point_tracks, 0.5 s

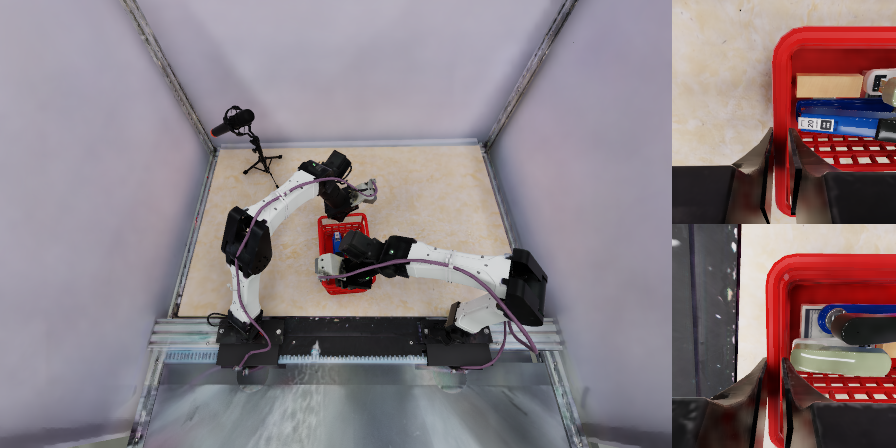R 39 173 861, -52 46 72, -8 -87 49, 11. L 18 -23 973, 47 41 78, 8 86 -50, 11. Camera 973, -3 -49 -87
0: (375.5, 270.1, 0.775)
1: (350.2, 290.1, 0.854)
2: (349.0, 279.6, 0.869)
10: (322.7, 199.2, 0.880)
11: (342.1, 221.0, 0.966)
12: (341.2, 212.8, 0.981)

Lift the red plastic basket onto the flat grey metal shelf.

0: (379.0, 258.7, 0.707)
1: (350.8, 279.3, 0.789)
2: (350.0, 272.1, 0.799)
10: (320.2, 183.4, 0.812)
11: (341.4, 206.7, 0.900)
12: (340.8, 201.1, 0.910)
